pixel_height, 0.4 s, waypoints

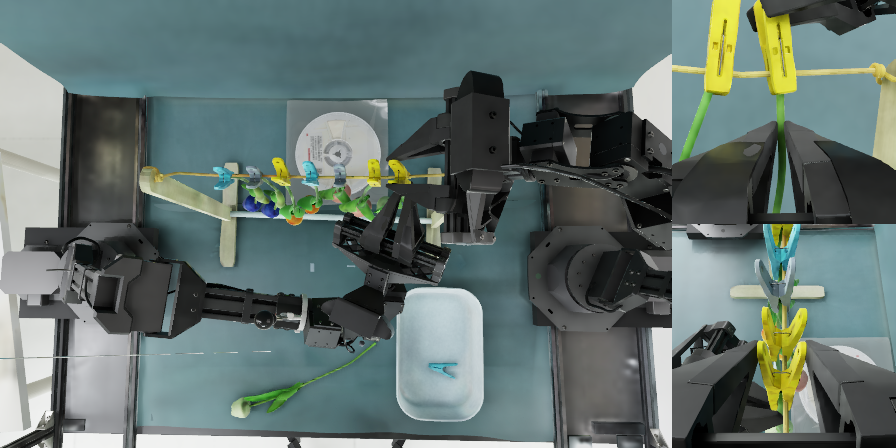R 51 500 107, -80 60 4, 3 -3 100, 24. L 64 575 95, 18 -57 80, 91 -22 -36, 3. Camera 975, -3 99 10, 100 3 0

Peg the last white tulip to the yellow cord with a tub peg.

R399171477500500501510 L404194400500500500513
